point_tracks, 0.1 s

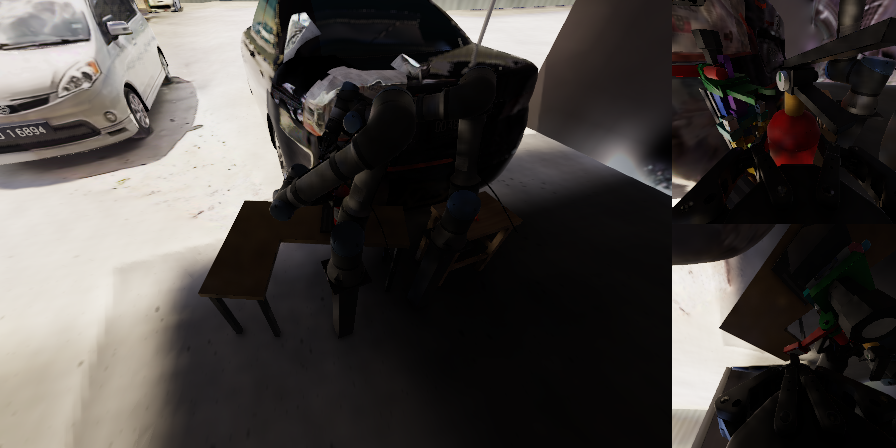R -65 -302 1111, -41 86 31, 69 51 -50, 0. L 29 -132 1106, 80 -13 59, 53 60 -60, 71. Camera 1448, 0 -70 -71
0: (332.3, 131.9, 1.073)
1: (320.2, 156.8, 1.116)
2: (323.1, 158.4, 1.106)
10: (320.3, 196.5, 1.036)
11: (348.1, 200.3, 1.079)
12: (337.1, 189.7, 1.133)

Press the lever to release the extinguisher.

0: (332.2, 131.8, 1.073)
1: (320.2, 156.8, 1.116)
2: (323.1, 158.4, 1.106)
10: (308.0, 202.2, 1.009)
11: (335.1, 204.8, 1.059)
12: (329.8, 198.2, 1.090)
